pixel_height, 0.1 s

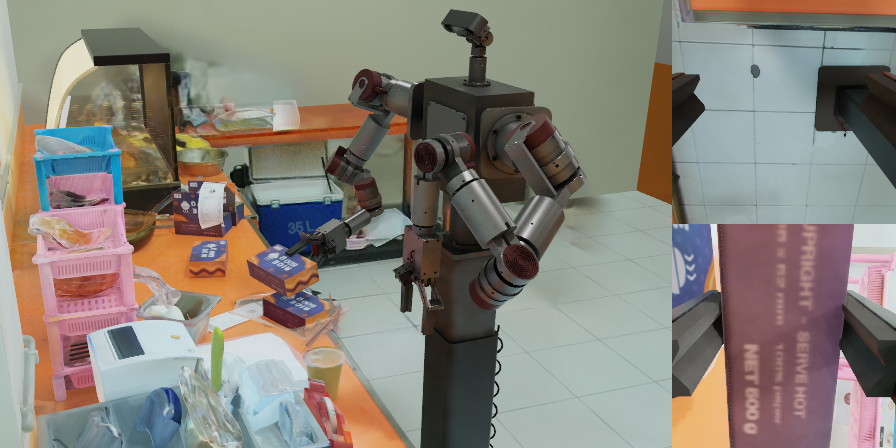R -119 794 1861, -66 18 -73, -11 -98 -14, 53. L 161 709 1357, -3 100 2, -35 -3 94, 82. Camera 932, 0 34 94, 100 0 0

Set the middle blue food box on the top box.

R303270136501492497495 L415323223500500500500
